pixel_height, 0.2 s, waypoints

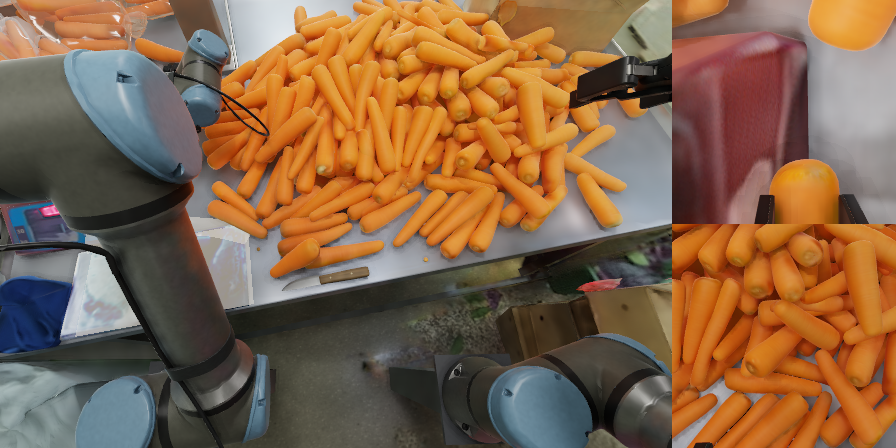R 357 319 314, 1 88 48, 100 -1 -1, 87. L -452 691 543, -64 76 -14, 74 65 14, 34. Camera 747, 1 92 40, 100 -1 0

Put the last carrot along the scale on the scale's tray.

L163138058500500500466
